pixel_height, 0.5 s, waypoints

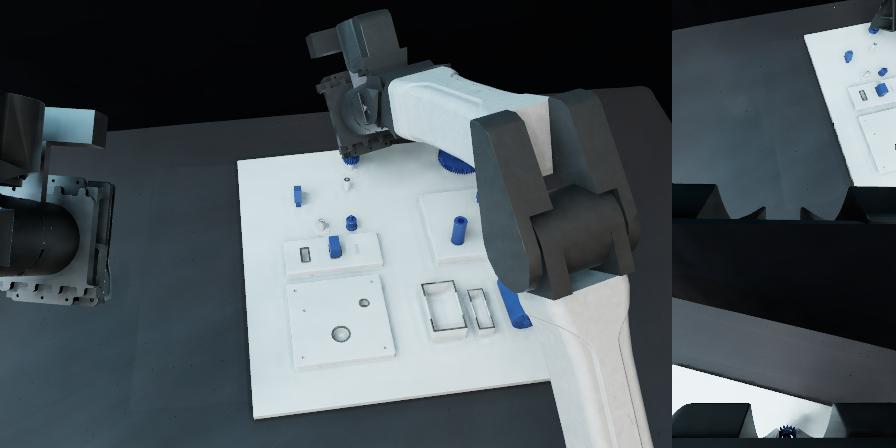R 9 664 696, -27 69 67, 93 0 37, 13. L -232 530 378, 7 79 61, 99 0 -11, 30. Camera 708, -1 76 65, 100 2 0

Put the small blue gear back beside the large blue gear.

R387123103507508502487 L088291178500500500500
